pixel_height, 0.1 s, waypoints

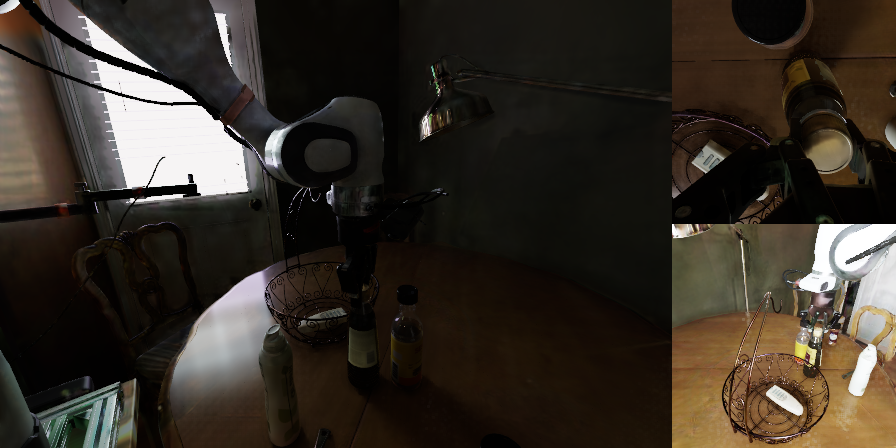R 32 277 462, -1 100 -1, -45 -1 -89, 34. Camera 466, -1 27 96, 100 5 0

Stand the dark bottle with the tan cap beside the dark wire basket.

R347288214500500499466
